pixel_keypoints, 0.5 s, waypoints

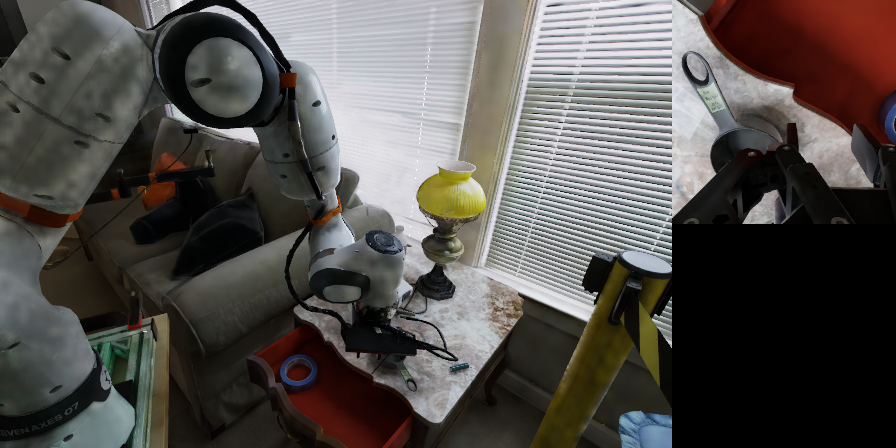R 78 309 786, -2 81 58, -100 -6 5, 45. Camera 728, 0 -89 -45

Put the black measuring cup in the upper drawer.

R589677465587713492565722466
